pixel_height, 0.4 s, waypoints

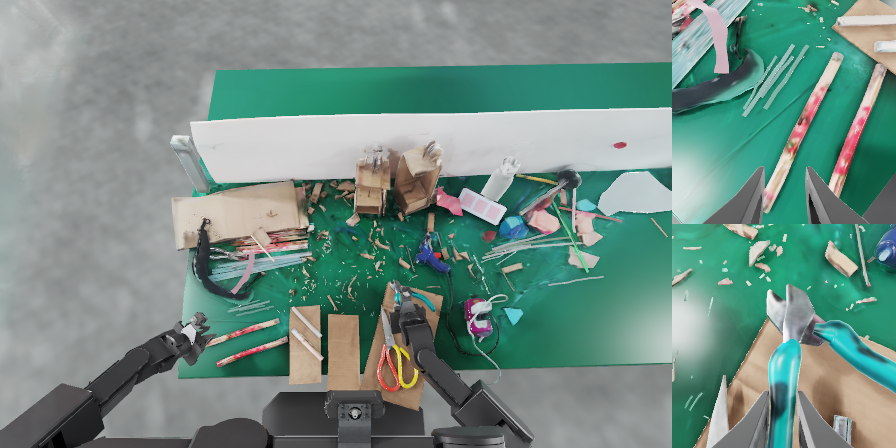R 197 1221 332, -13 74 66, 98 1 18, 17. L -340 1146 238, 45 76 46, 71 0 -70, 25. Camera 1271, 0 90 45, 100 0 0

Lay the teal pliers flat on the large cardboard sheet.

R398310026498499500483 L209333125500500500501
